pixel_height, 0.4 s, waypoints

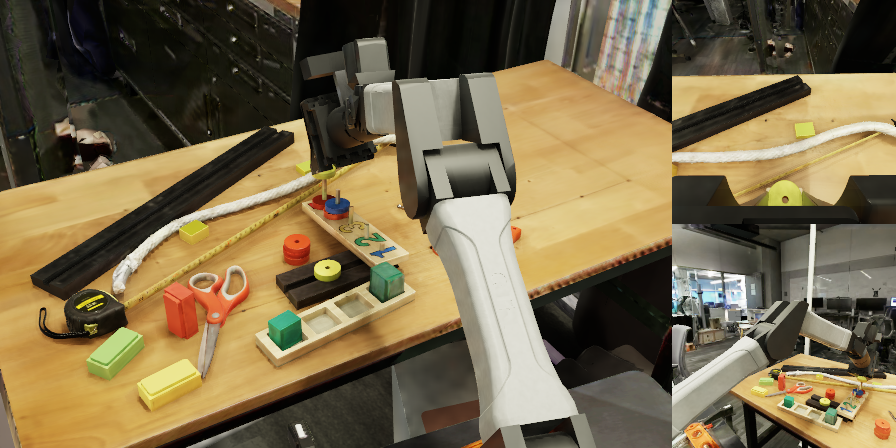R -16 589 1009, -43 56 71, 87 4 50, 33. Camera 669, 0 57 83, 100 0 0

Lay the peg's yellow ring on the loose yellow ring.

R325120160514501503495
